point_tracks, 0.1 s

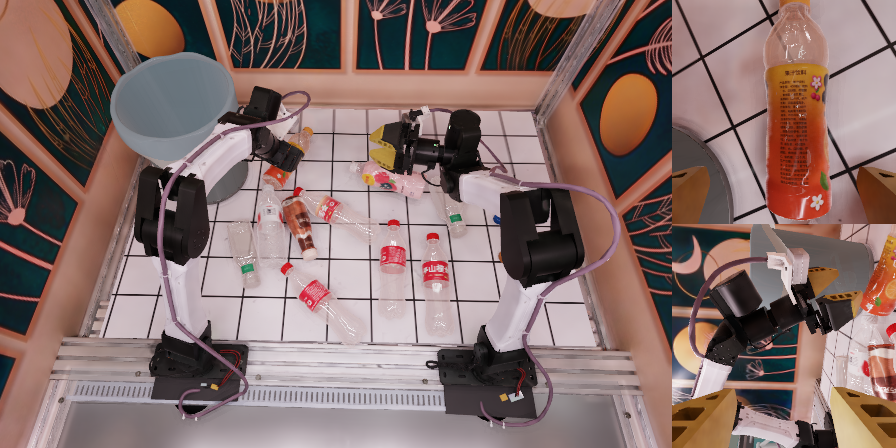R 83 -169 865, -98 -16 15, 7 42 90, 52. L -149 -180 1008, 9 -1 100, 88 48 -7, 82. Camera 903, -1 -48 -87
0: (431.1, 153.0, 0.847)
1: (375.0, 135.3, 0.833)
2: (374.5, 155.3, 0.897)
10: (263.7, 143.0, 0.888)
11: (294.2, 161.6, 1.004)
12: (259.0, 142.6, 1.012)

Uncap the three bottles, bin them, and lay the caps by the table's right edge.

0: (430.8, 152.4, 0.845)
1: (374.8, 134.1, 0.830)
2: (374.1, 153.8, 0.896)
10: (263.8, 143.1, 0.889)
11: (294.5, 161.7, 1.004)
12: (259.3, 142.6, 1.012)
